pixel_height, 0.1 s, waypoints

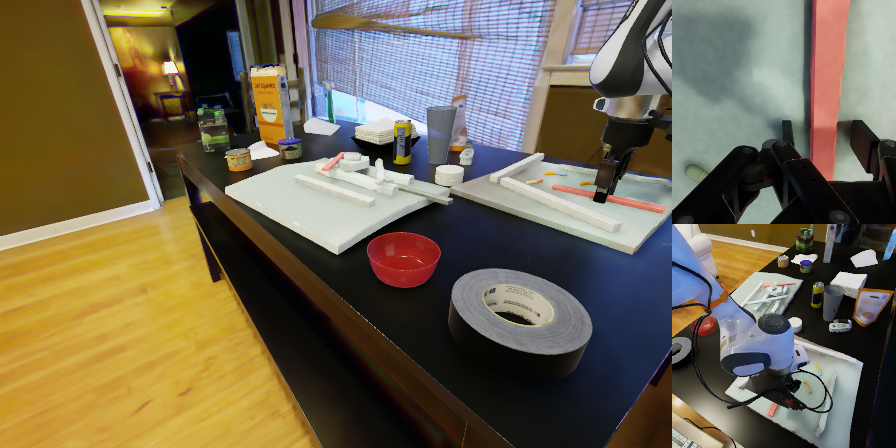R 586 309 678, 0 100 1, -78 1 -63, 46. Camera 337, -3 46 89, 100 6 0

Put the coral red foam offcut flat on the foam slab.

R605193031498500500496
